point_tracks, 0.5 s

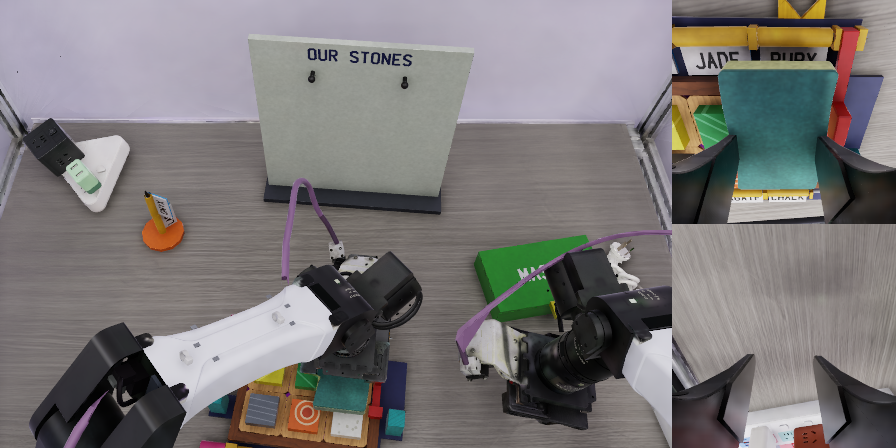R 255 215 761, -27 49 83, 12 -84 54, 47. L 12 199 842, 4 29 95, 99 10 -7, 55. Camera 861, 1 -54 -84
0: (602.5, 368.8, 0.662)
1: (543.2, 424.7, 0.743)
2: (540.1, 371.2, 0.779)
10: (342.2, 361.6, 0.727)
11: (371.9, 371.8, 0.839)
12: (317.9, 365.5, 0.845)

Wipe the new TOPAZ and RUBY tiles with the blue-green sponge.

0: (602.6, 368.7, 0.662)
1: (543.2, 424.8, 0.743)
2: (540.1, 371.0, 0.779)
10: (344.1, 342.1, 0.743)
11: (358.0, 352.4, 0.857)
12: (334.1, 349.3, 0.859)
